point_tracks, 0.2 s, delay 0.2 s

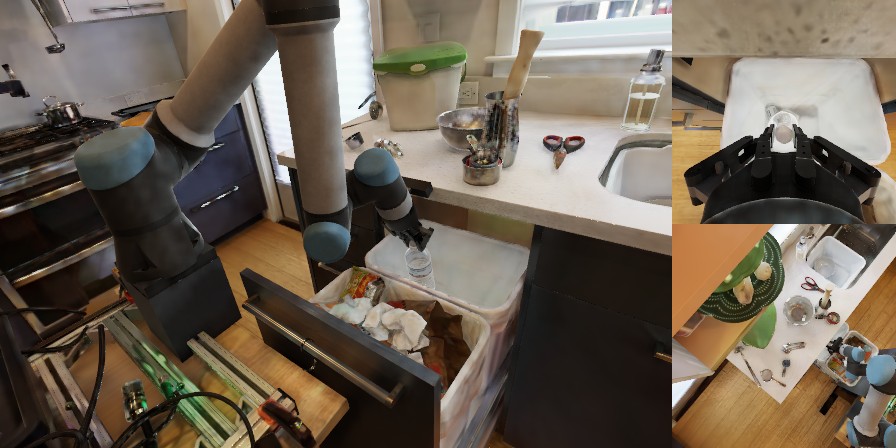R 192 46 879, 42 54 73, 74 26 -62, 27. Camera 369, -13 -85 -51
0: (400.2, 215.3, 0.792)
1: (406.0, 239.9, 0.894)
2: (422.9, 245.5, 0.864)

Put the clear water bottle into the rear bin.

0: (398.1, 228.7, 0.807)
1: (409.1, 252.1, 0.902)
2: (416.1, 254.5, 0.889)
